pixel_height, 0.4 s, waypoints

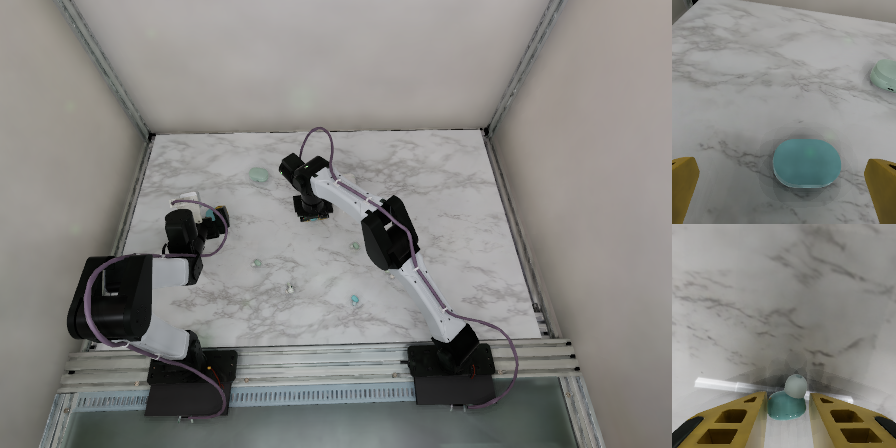R -54 925 550, -1 99 13, 98 -1 18, 26. L -357 860 524, -13 45 88, 98 -7 18, 92. Camera 938, 1 87 50, 100 -1 0

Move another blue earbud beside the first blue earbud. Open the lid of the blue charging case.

R314217013500500500513 L202213078500500500484
